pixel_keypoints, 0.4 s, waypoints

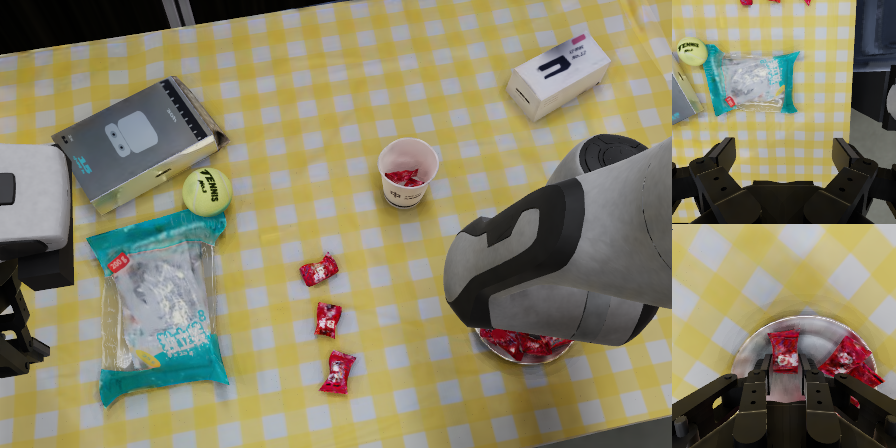R 240 82 900, 0 41 91, 75 61 -27, 23. L -248 61 584, 2 39 92, 16 91 -39, 85. Camera 880, 0 -41 -91

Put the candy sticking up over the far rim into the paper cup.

R724525454689573456702589463
